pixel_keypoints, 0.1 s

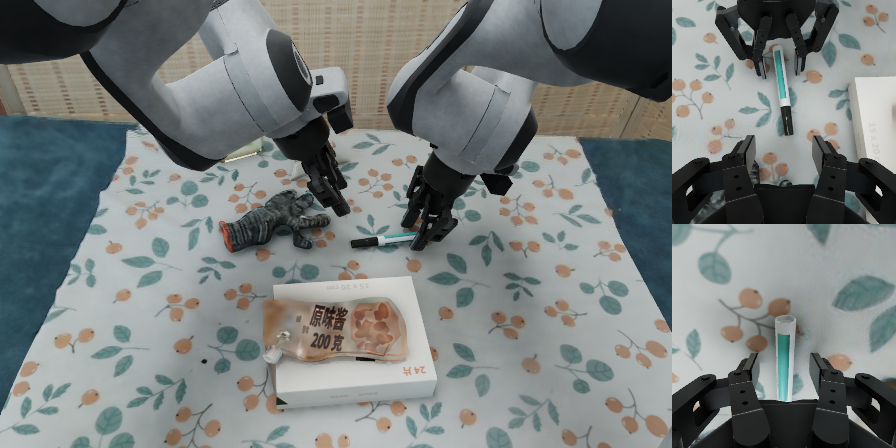R 130 11 924, -33 71 62, 19 69 -69, 45. L 5 -46 849, 42 63 65, 6 70 -72, 51. Camera 679, 4 -71 -71

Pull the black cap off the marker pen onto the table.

R611427500575502485580518515 L467369500505479498502431502
